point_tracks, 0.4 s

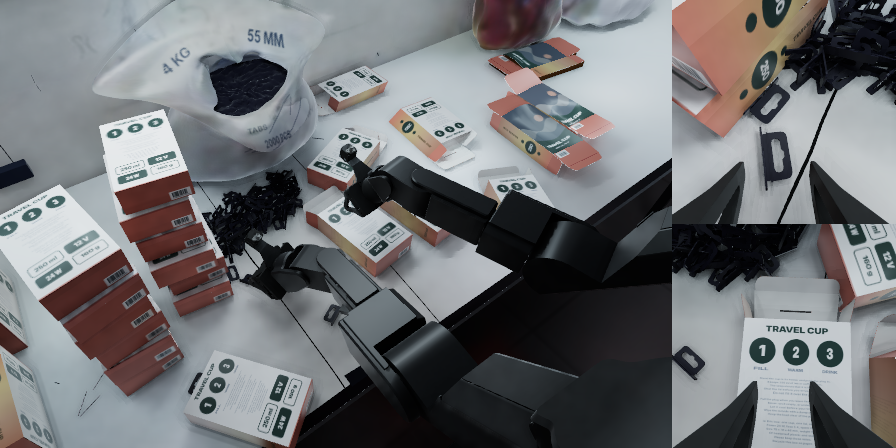R 39 -48 990, -42 24 88, 70 -53 48, 36. L -163 107 963, -66 17 73, 46 -67 58, 45. Camera 832, -1 -66 -75
0: (382.0, 185.0, 0.885)
1: (345.2, 208.7, 0.977)
2: (362.6, 195.8, 1.003)
10: (292.9, 268.7, 0.876)
11: (267.8, 263.4, 0.982)
12: (250.7, 286.0, 0.945)

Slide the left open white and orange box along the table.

0: (382.6, 185.9, 0.888)
1: (346.6, 209.7, 0.980)
2: (363.9, 196.4, 1.007)
10: (292.0, 268.2, 0.876)
11: (267.5, 263.2, 0.983)
12: (250.3, 285.8, 0.945)
